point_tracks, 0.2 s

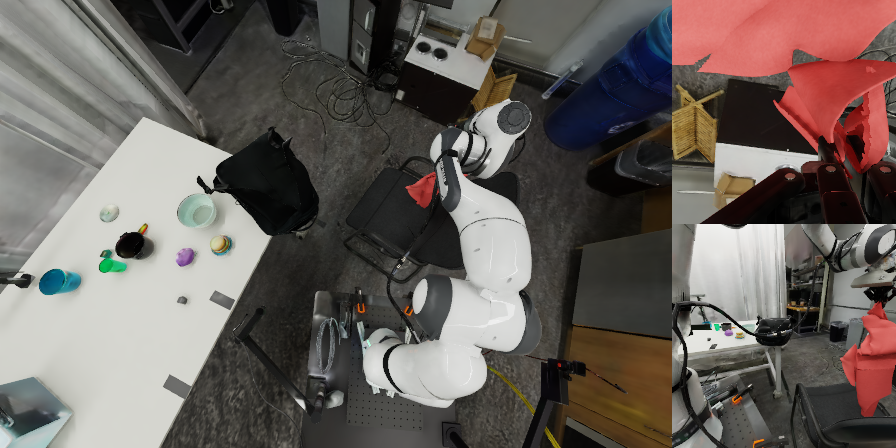R 436 -320 846, 14 -26 96, -96 -25 8, 11. Camera 1089, 0 -27 -96
0: (472.0, 130.1, 0.732)
1: (462.8, 135.2, 0.845)
2: (454.0, 133.3, 0.848)

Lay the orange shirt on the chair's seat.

0: (467.5, 135.0, 0.767)
1: (457.7, 140.3, 0.882)
2: (452.3, 139.1, 0.884)
